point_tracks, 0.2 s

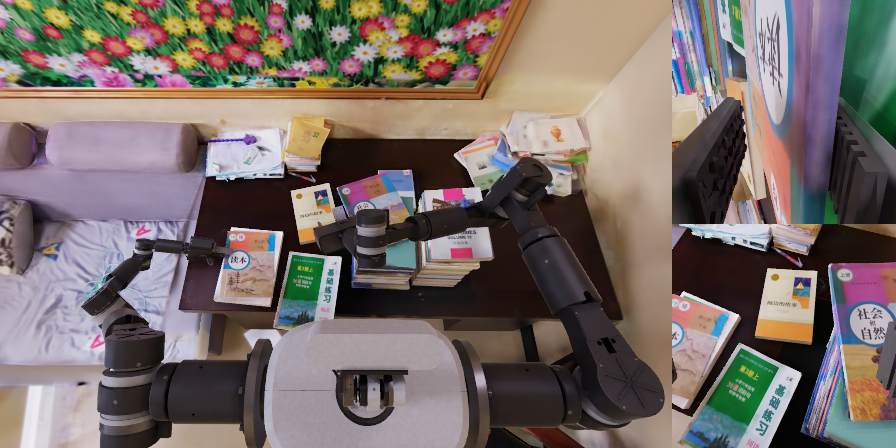R 0 -6 965, -24 -25 94, 94 -30 16, 80. L -401 108 1367, 92 15 37, -40 40 83, 29. Camera 1342, -1 -43 -91
0: (348.4, 234.5, 0.852)
1: (317.9, 227.4, 0.956)
2: (353.8, 216.2, 0.973)
10: (194.3, 249.2, 1.323)
11: (227.5, 255.3, 1.388)
12: (229.5, 250.8, 1.347)

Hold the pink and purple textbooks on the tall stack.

0: (348.4, 234.6, 0.852)
1: (317.9, 227.4, 0.956)
2: (353.7, 216.2, 0.973)
10: (194.3, 249.5, 1.325)
11: (227.4, 255.5, 1.389)
12: (229.5, 251.1, 1.349)
